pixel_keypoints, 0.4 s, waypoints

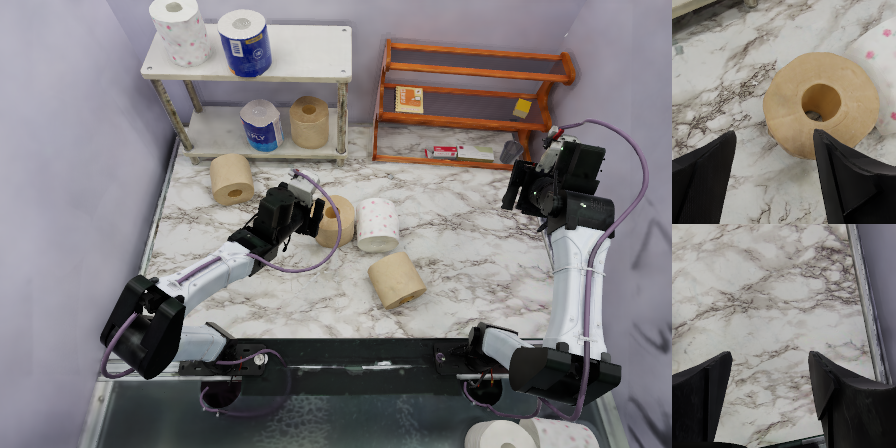R 404 -53 818, 14 -28 95, 98 19 -9, 64. L -67 -36 951, 43 -48 77, 88 41 -23, 64. Camera 958, 0 -49 -87

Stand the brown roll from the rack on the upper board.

R713481472675444469713455468 L448514500487488501461470499
